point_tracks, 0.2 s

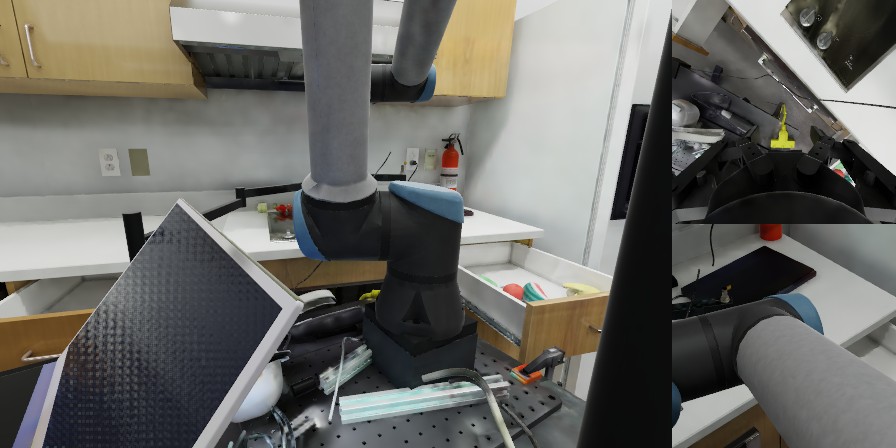R 26 -88 852, -1 97 26, 52 -21 83, 80. Camera 503, 0 -97 -24
0: (346.6, 144.2, 0.821)
1: (336.1, 193.4, 0.811)
2: (354.8, 188.5, 0.893)

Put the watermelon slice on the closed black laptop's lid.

0: (377.9, 148.8, 0.830)
1: (365.3, 197.3, 0.825)
2: (384.5, 192.1, 0.901)
